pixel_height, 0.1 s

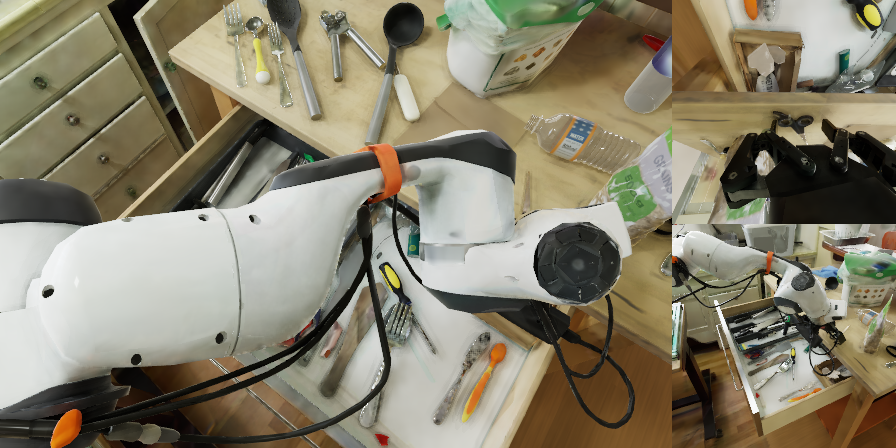R 296 620 294, 29 84 47, -83 -2 55, 75. Camera 850, 0 89 45, 100 0 0

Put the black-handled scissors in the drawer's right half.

R526237223500501498458
